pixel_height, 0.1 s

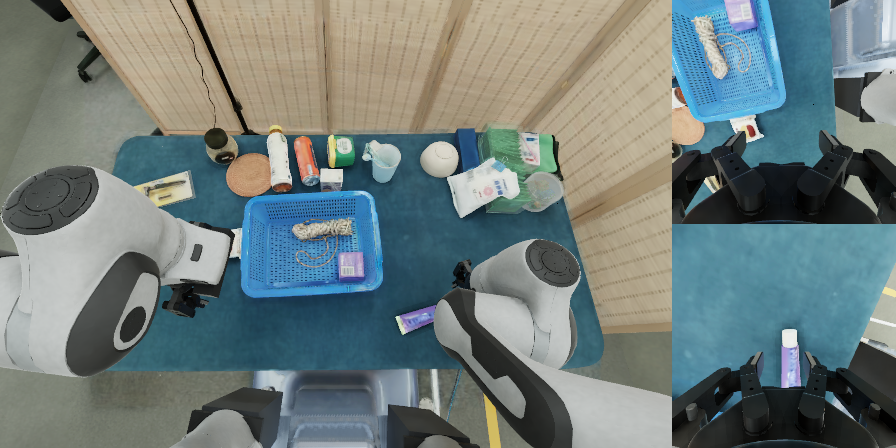R 285 737 101, 0 100 0, 27 0 -96, 48. L -233 549 113, -1 100 1, -14 1 -99, 85. Camera 858, -1 93 36, 100 1 0

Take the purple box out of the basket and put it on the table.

R457290158498503500530
